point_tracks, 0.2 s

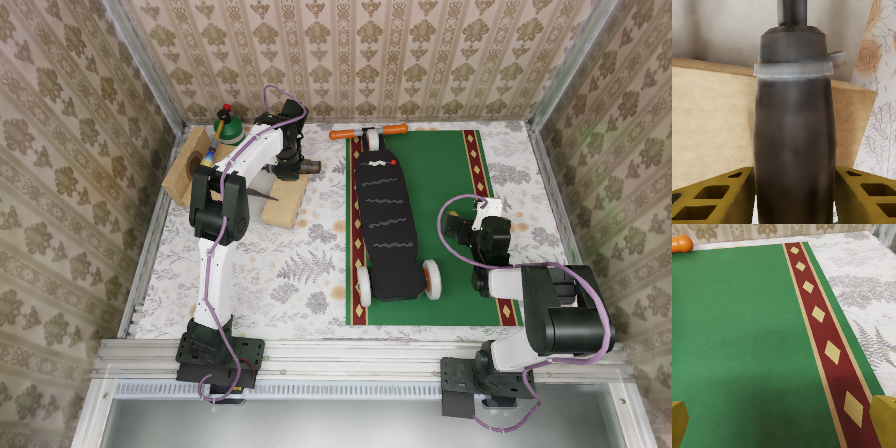R 354 -17 980, 12 -57 81, 99 10 -8, 93. L -129 -160 1075, -4 19 98, 1 -98 19, 37. Camera 938, -3 -49 -87
0: (482.7, 246.3, 0.883)
1: (451.4, 215.4, 0.984)
2: (496.1, 219.6, 0.976)
10: (286.5, 151.4, 0.957)
11: (290.7, 157.9, 1.081)
12: (289.9, 177.2, 1.070)

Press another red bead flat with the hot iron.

0: (482.8, 246.3, 0.882)
1: (451.4, 215.4, 0.984)
2: (496.2, 219.6, 0.976)
10: (290.1, 151.0, 0.961)
11: (294.2, 163.5, 1.081)
12: (293.3, 170.2, 1.077)
